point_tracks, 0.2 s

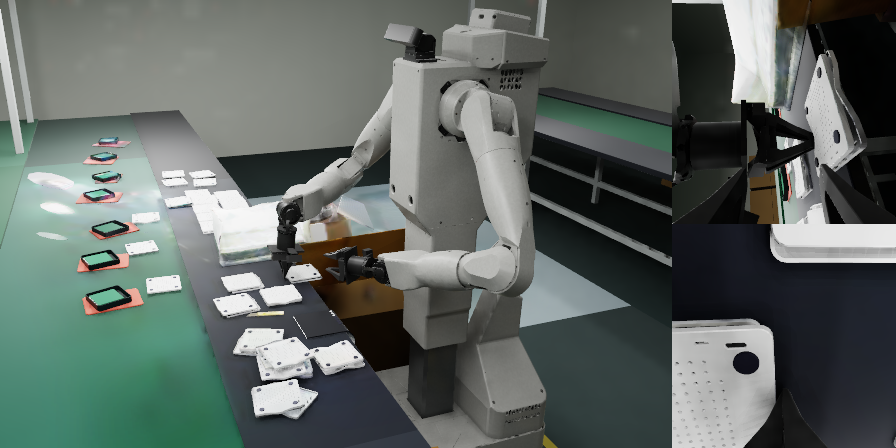R -163 159 2082, -8 95 31, -93 4 -36, 0. L -23 117 2039, -80 -7 59, 11 96 26, 44. Camera 876, 0 -94 -34
0: (286.2, 238.5, 2.046)
1: (287.2, 274.2, 2.086)
2: (281.0, 274.7, 2.079)
10: (360.8, 266.3, 1.968)
11: (329.8, 271.9, 2.047)
12: (327.4, 252.2, 2.030)

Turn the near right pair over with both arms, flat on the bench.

0: (285.2, 238.6, 2.046)
1: (286.1, 274.3, 2.087)
2: (280.0, 274.7, 2.080)
10: (358.4, 274.8, 1.978)
11: (327.0, 279.2, 2.056)
12: (325.1, 259.4, 2.037)
